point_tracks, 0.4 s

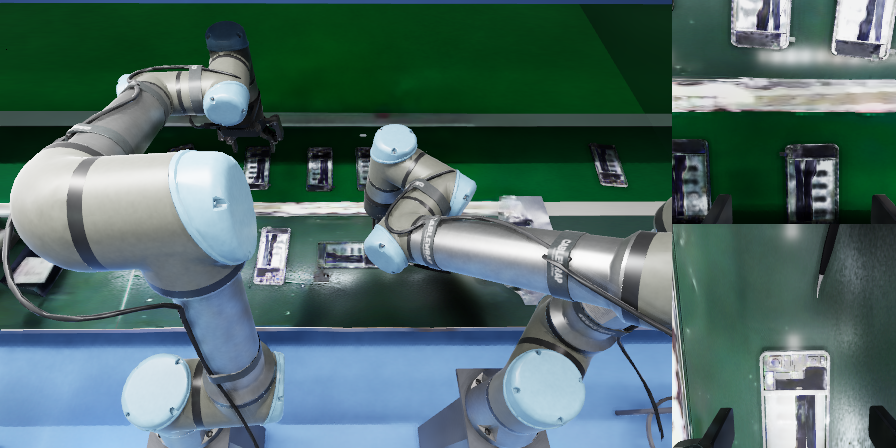R 96 24 966, 0 54 84, 1 84 -54, 87. L -202 -183 1018, -1 54 84, -100 1 -1, 88. Camera 928, 1 -54 -84
0: (381.4, 204.7, 0.865)
1: (375.5, 215.6, 0.995)
2: (378.3, 254.3, 0.937)
10: (246.3, 113.2, 0.918)
11: (233.2, 150.5, 1.018)
12: (276.5, 150.2, 1.019)

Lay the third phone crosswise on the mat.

0: (393.0, 197.8, 0.846)
1: (385.4, 209.7, 0.976)
2: (388.8, 249.1, 0.917)
10: (246.3, 113.2, 0.918)
11: (233.2, 150.5, 1.018)
12: (276.5, 150.3, 1.019)
